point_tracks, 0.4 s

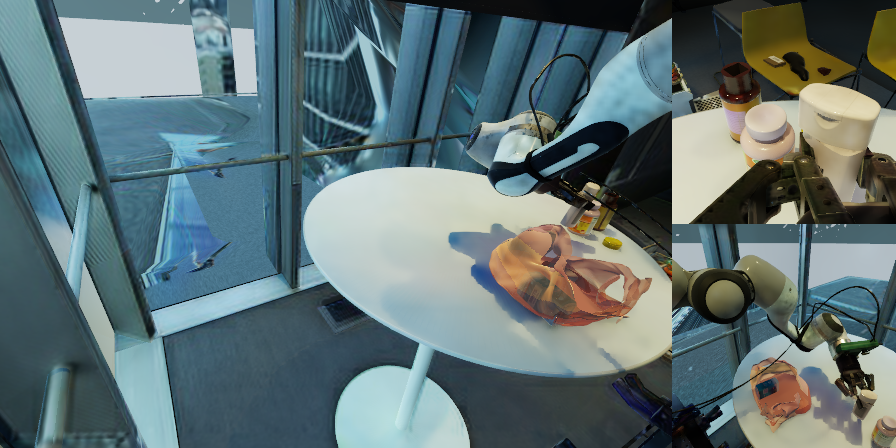R 627 -55 818, 89 44 15, -11 52 -85, 31. Camera 449, 6 -86 -51
0: (546.7, 180.3, 0.799)
1: (578.8, 197.7, 0.839)
2: (589.6, 206.9, 0.796)

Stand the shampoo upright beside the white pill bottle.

0: (542.0, 192.7, 0.820)
1: (577.9, 208.9, 0.846)
2: (582.4, 212.5, 0.829)
